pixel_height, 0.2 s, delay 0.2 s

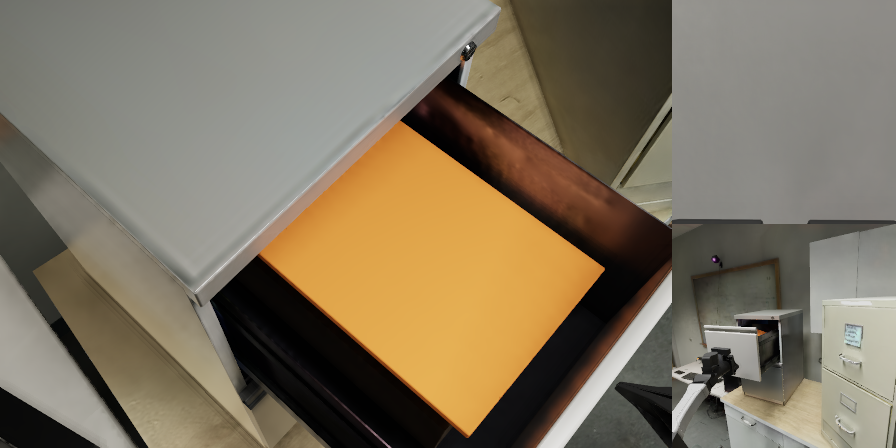R 296 738 185, -81 0 59, 59 2 81, 0. Camera 1171, -1 89 46, 100 1 0

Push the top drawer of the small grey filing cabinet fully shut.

R601381418501500497500
